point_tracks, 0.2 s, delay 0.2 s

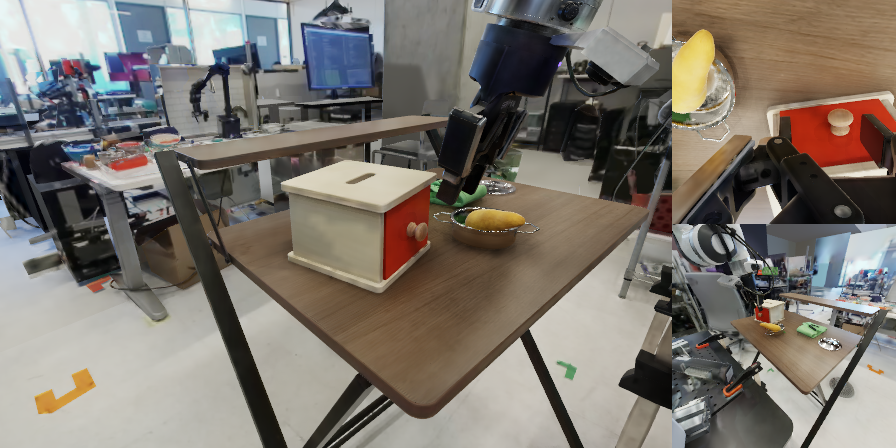R 143 -40 415, -21 83 52, -67 27 -69, 53. Camera 235, -3 -92 -38
0: (506.4, 82.0, 0.352)
1: (472.1, 183.1, 0.440)
2: (444.6, 196.0, 0.390)

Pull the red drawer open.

0: (500.5, 87.5, 0.342)
1: (458.7, 185.1, 0.436)
2: (433.3, 201.5, 0.383)
